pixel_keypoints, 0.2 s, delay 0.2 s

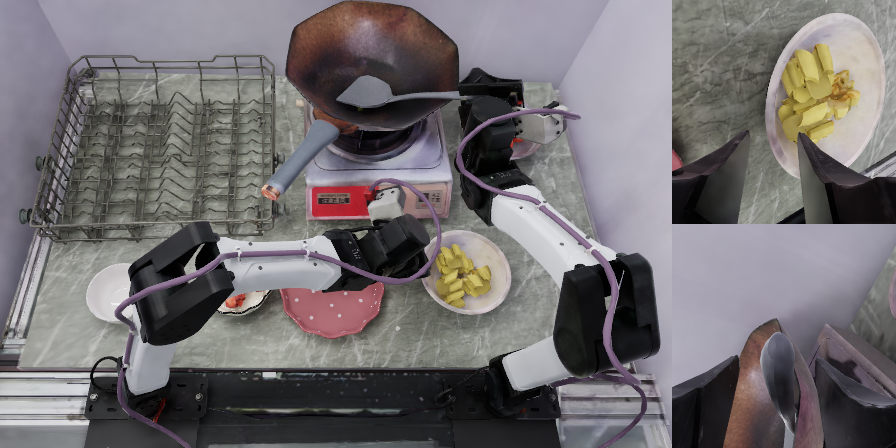R 252 -235 912, 40 -75 53, 34 66 68, 56. L 145 74 961, 48 -13 87, 85 -20 -49, 37. Camera 956, 4 -48 -87

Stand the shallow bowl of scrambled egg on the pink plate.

R624374497638276498646335500 L563599498596563504565575502
